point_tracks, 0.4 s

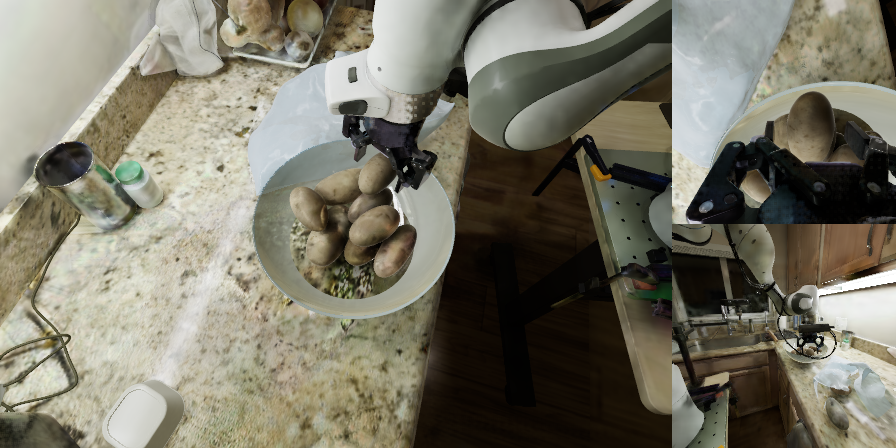R 68 -82 597, -4 41 91, 74 63 -25, 78. Camera 585, -1 -46 -89
0: (392.9, 122.2, 0.487)
1: (356.1, 153.9, 0.609)
2: (403.5, 190.7, 0.585)

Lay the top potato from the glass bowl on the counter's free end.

0: (391.7, 127.4, 0.496)
1: (364.4, 165.2, 0.612)
2: (392.3, 186.7, 0.598)
